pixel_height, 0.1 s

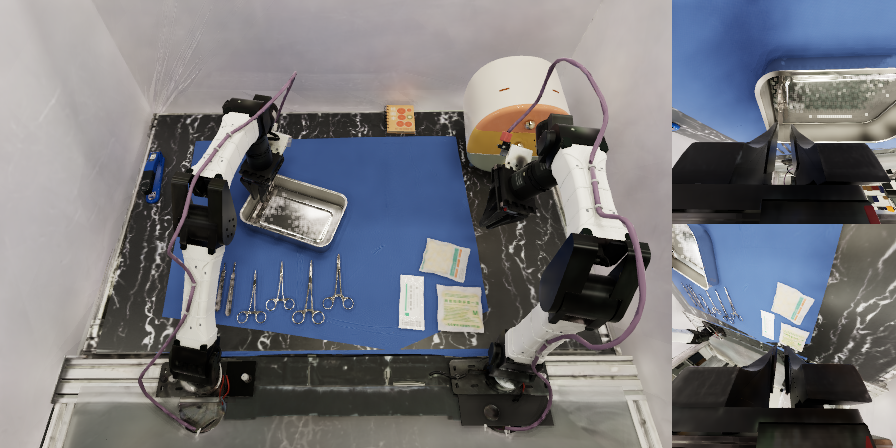R 301 773 458, -42 89 15, 91 42 1, 13. L -206 882 602, 0 100 1, 93 0 -37, 16. Camera 944, -2 86 50, 100 2 0

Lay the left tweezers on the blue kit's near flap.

R488220171500500500499 L263198050498502501499
